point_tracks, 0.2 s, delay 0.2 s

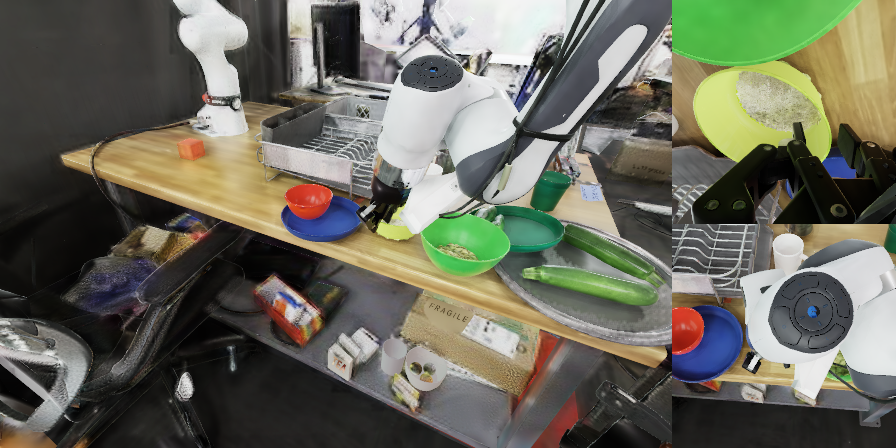R 91 -4 676, -7 51 86, -77 52 -37, 36. Camera 404, 2 -84 -55
0: (392.0, 186.8, 0.574)
1: (389.0, 215.2, 0.687)
2: (369.6, 229.0, 0.666)

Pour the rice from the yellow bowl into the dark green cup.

0: (392.0, 187.0, 0.574)
1: (383.0, 219.7, 0.680)
2: (376.0, 224.6, 0.673)
